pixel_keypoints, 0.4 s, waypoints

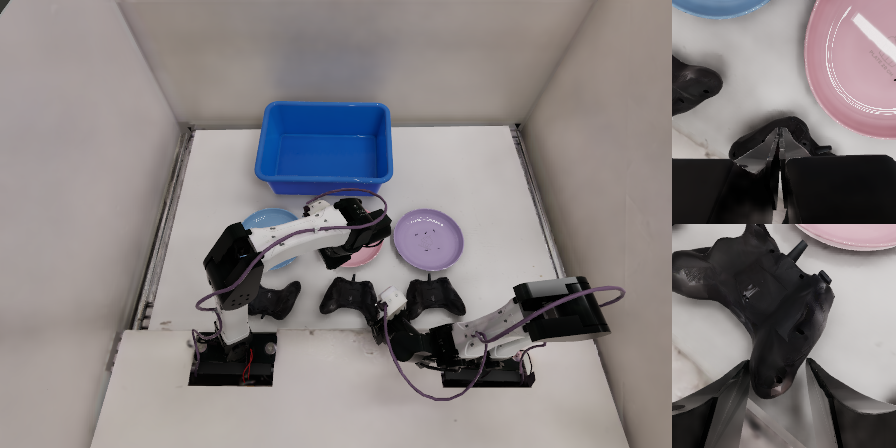R 97 223 939, -57 -47 67, 79 -55 29, 44. L -20 90 930, -36 14 92, 80 -46 39, 3. Camera 967, -1 -49 -87

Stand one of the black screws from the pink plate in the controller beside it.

R571679500530642501546621499 L510588463505549462499550470
